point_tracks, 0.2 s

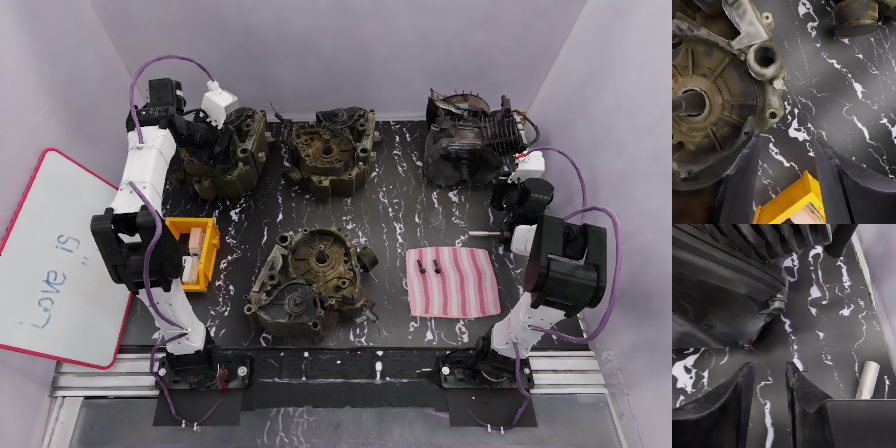R 428 -97 1057, 9 -66 74, 100 5 -8, 24. L -268 -163 969, 43 -7 90, 77 54 -32, 40. Camera 949, 0 -51 -86
0: (513.2, 216.7, 0.968)
1: (493.8, 185.9, 1.058)
2: (511.5, 186.7, 1.055)
10: (183.8, 150.2, 0.861)
11: (231.3, 161.3, 0.959)
12: (213.9, 148.8, 0.979)

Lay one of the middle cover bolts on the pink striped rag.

0: (516.1, 211.0, 0.972)
1: (496.5, 179.4, 1.059)
2: (514.2, 179.8, 1.056)
10: (183.9, 150.2, 0.861)
11: (231.5, 161.4, 0.959)
12: (214.0, 148.8, 0.979)
